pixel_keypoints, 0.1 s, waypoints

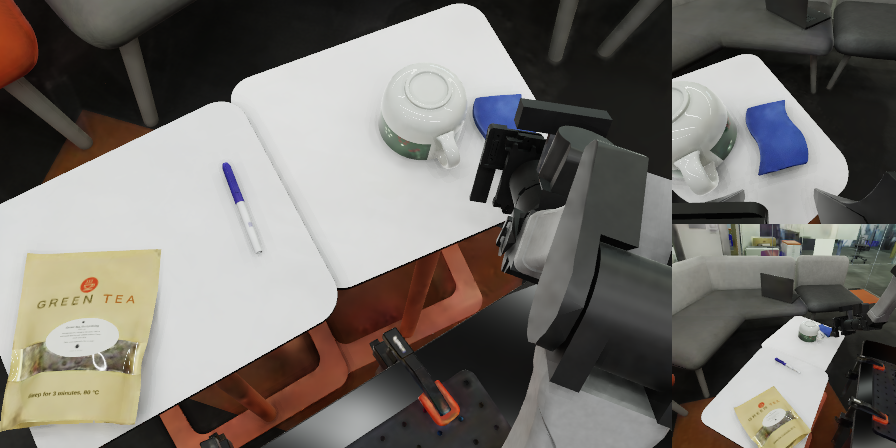R 235 -59 783, 13 -53 84, 99 16 -5, 74. Camera 750, 1 -37 -93

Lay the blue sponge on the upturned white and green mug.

R693497513644418511714435511
